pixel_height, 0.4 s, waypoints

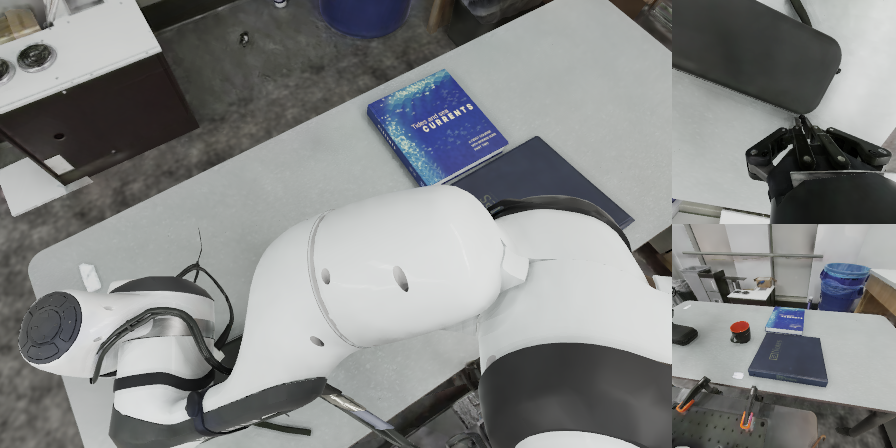R -276 740 64, 0 100 1, -68 0 -74, 6. Camera 768, 0 92 39, 100 0 0

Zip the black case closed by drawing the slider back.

R176369014499463498494
